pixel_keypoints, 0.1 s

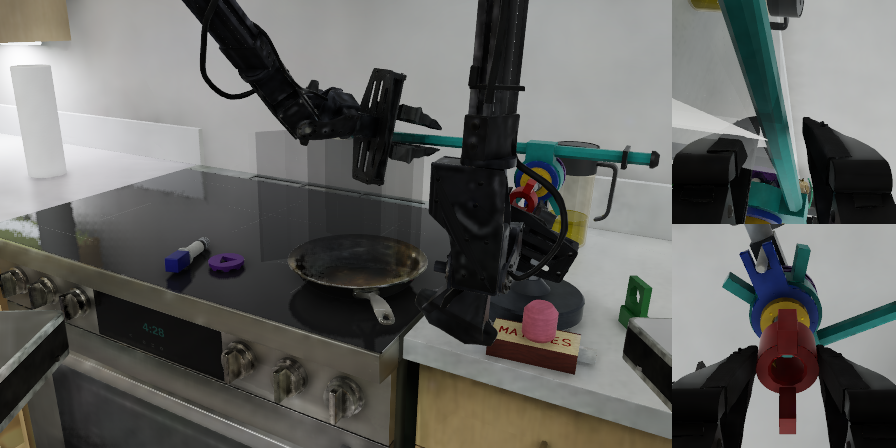R 218 -26 701, 44 -29 85, -84 -46 28, 33. L 133 -119 827, 80 1 60, 18 -96 -21, 24. Camera 397, 0 -94 -33

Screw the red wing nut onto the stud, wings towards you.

R670504510705470510675448505 L529358500599352501592394499
